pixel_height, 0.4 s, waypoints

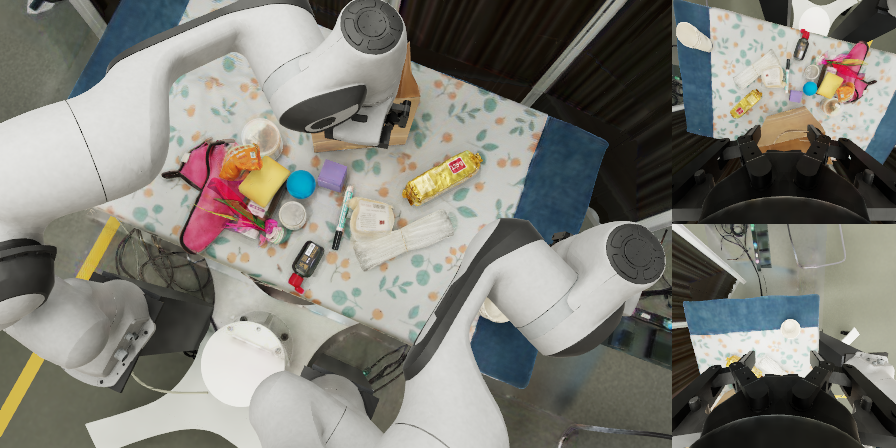R 325 953 86, 0 100 0, -42 0 -91, 85. L 40 902 346, 1 100 5, -98 0 18, 72. Camera 1248, -1 98 19, 100 1 0

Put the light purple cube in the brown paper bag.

R536281295 L334166189507544497500
